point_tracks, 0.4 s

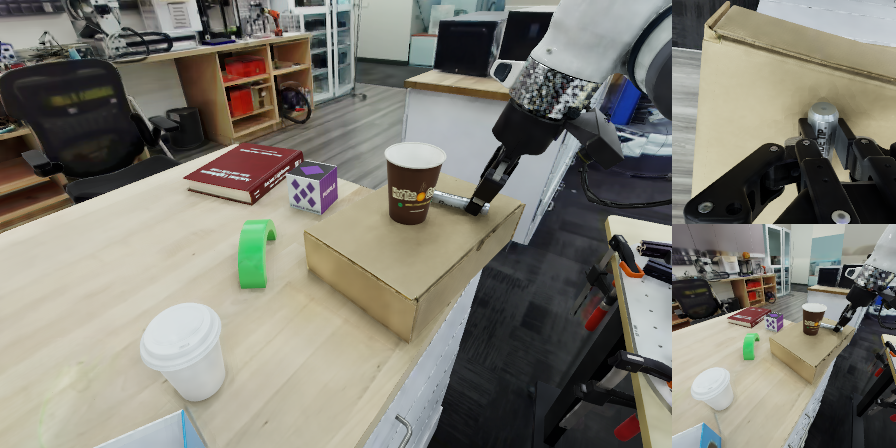R 229 -33 542, -21 71 67, -52 50 -69, 21. Camera 388, -3 -82 -57
0: (518.4, 138.7, 0.461)
1: (478.8, 198.0, 0.556)
2: (473.3, 209.4, 0.528)

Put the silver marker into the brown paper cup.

0: (516.6, 107.6, 0.451)
1: (482.5, 180.9, 0.531)
2: (478.7, 185.3, 0.517)
